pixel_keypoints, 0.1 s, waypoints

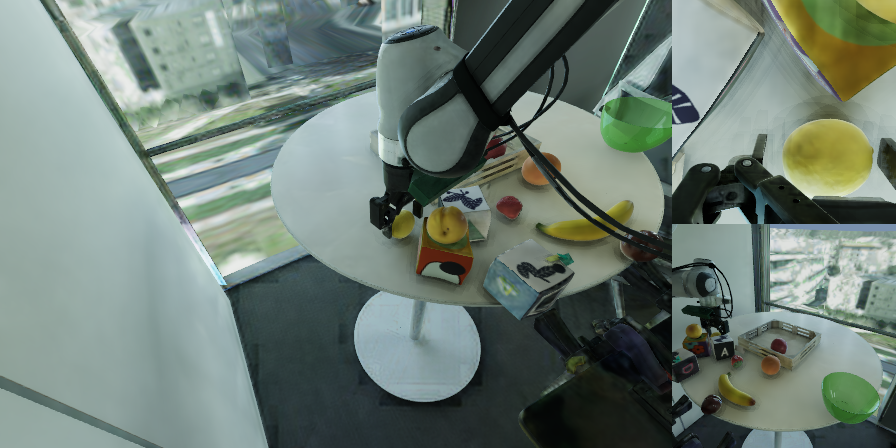R 134 2 648, 12 71 69, -80 48 -35, 80. Camera 496, -12 -71 -70

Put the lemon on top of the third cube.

R564432510571495494554510525
